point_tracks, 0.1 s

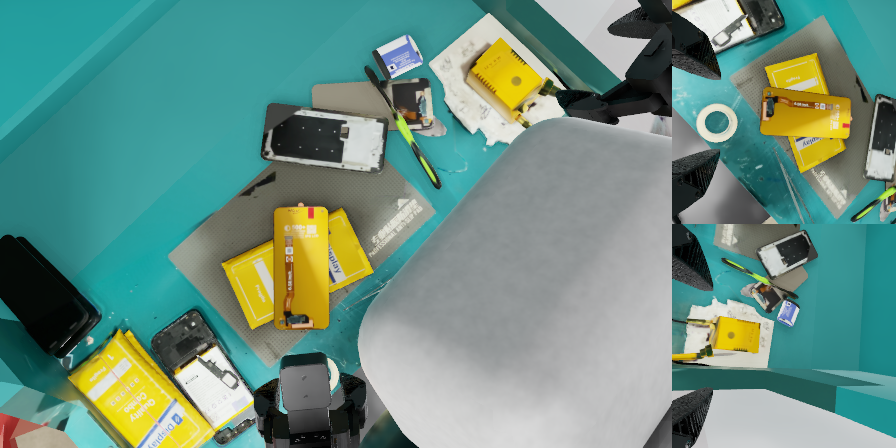R 272 -181 1002, -44 -20 88, 63 -76 14, 92. L -31 186 1072, -5 -34 94, 100 -8 2, 70. Camera 1154, 0 -16 -99
0: (661.0, 67.3, 0.897)
1: (549.5, 99.6, 0.994)
2: (609.2, 25.3, 1.010)
10: (312.2, 436.3, 0.959)
11: (347.4, 376.6, 1.073)
12: (272.3, 383.3, 1.071)

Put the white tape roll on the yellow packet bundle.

10: (320.0, 434.8, 0.964)
11: (355.8, 377.6, 1.078)
12: (281.3, 382.8, 1.077)
